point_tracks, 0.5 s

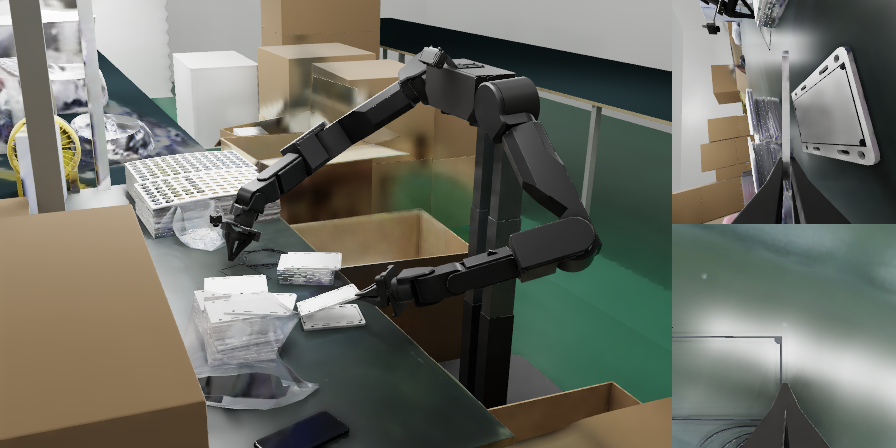R -282 89 2110, -32 95 4, -66 -25 70, 0. L 56 163 1776, -87 17 47, 29 94 20, 5. Camera 836, 0 -94 -34
0: (245.8, 214.8, 2.106)
1: (233.9, 257.9, 2.103)
2: (229.7, 255.8, 2.117)
10: (408.9, 288.7, 1.720)
11: (362.3, 300.5, 1.779)
12: (359.2, 290.4, 1.773)

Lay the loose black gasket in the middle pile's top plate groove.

0: (246.1, 215.3, 2.104)
1: (236.0, 259.3, 2.096)
2: (228.2, 255.5, 2.122)
10: (410.1, 292.0, 1.724)
11: (366.5, 310.3, 1.785)
12: (360.4, 294.8, 1.778)
